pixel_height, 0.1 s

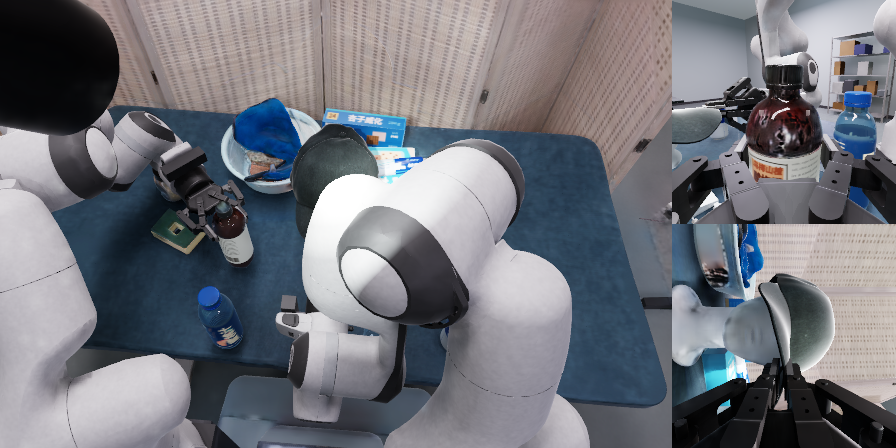R -5 828 487, 8 -5 100, 0 -100 -5, 5. L -216 827 531, 64 0 -77, -77 0 -64, 60. Camera 996, 0 84 54, 100 0 0

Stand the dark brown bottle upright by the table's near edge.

R331247164498500500495 L228226169500500500460
